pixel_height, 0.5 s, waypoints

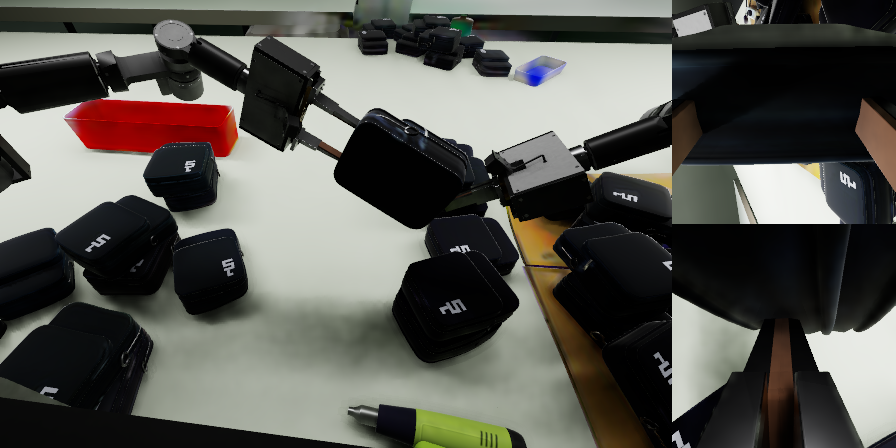R 187 356 376, -81 57 11, 25 18 95, 0. L 15 277 436, 87 40 -30, -38 92 13, 61. Base. Head 6 47. Camera 612, 0 73 68, 100 0 0

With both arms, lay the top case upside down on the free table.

R451202258500500501500 L347142333500500500499 B500500501
